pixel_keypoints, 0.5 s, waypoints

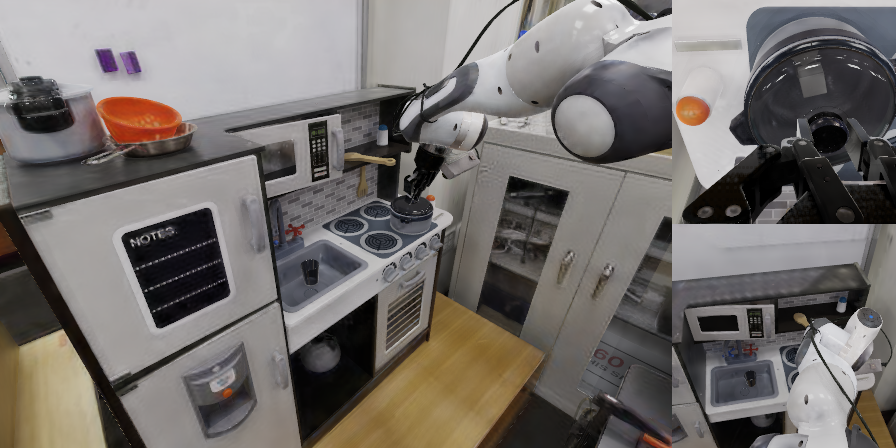R 223 -77 989, -18 72 67, -73 35 -58, 31. Camera 586, -3 -87 -49

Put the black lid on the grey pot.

R591413502583459506570470497
